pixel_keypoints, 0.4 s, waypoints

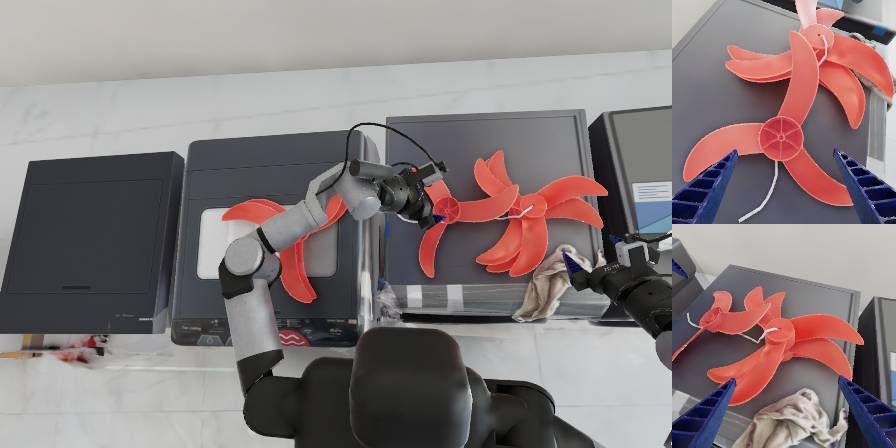R 553 50 874, -17 -58 80, 94 -35 -5, 103. L 255 -59 1016, 81 3 59, 27 86 -42, 97. Camera 1162, -15 -25 -96

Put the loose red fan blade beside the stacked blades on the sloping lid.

L585471579616506592601455582
